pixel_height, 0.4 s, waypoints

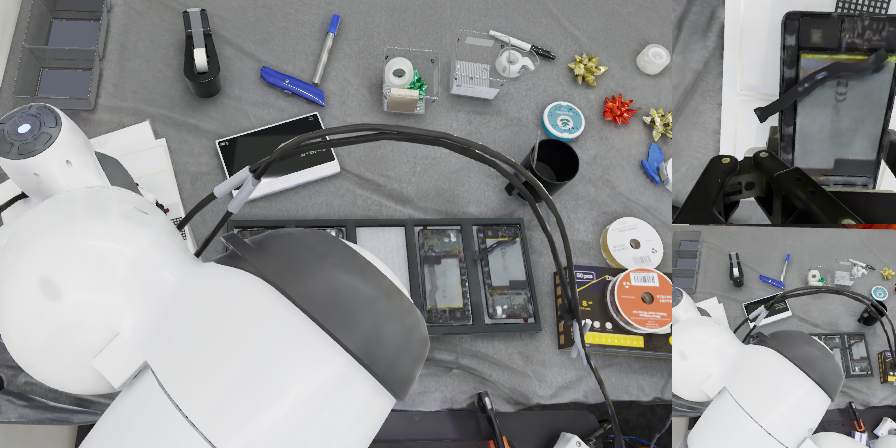R -275 840 279, -2 100 1, -39 -2 92, 76. Camera 899, 6 93 35, 100 -7 0

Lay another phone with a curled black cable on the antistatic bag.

R124243035499512497460
